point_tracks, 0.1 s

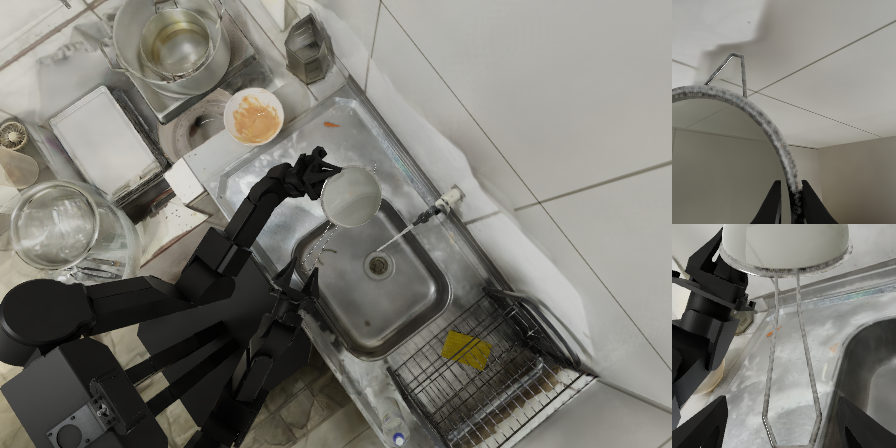R -76 103 975, 37 -89 27, 77 45 45, 61. L 5 -118 922, 84 -6 -53, -44 -65 -62, 10. Camera 1287, 0 -10 -99
0: (284.7, 313.5, 0.942)
1: (291.0, 259.7, 0.957)
2: (317.8, 273.3, 0.993)
10: (296.8, 179.3, 0.986)
11: (335.2, 167.9, 0.913)
12: (341.0, 177.5, 0.932)

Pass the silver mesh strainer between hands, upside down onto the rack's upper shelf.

0: (290.7, 304.4, 0.944)
1: (299.1, 251.9, 0.964)
2: (322.5, 264.3, 0.992)
10: (296.8, 179.2, 0.986)
11: (336.1, 169.5, 0.916)
12: (340.0, 175.8, 0.928)
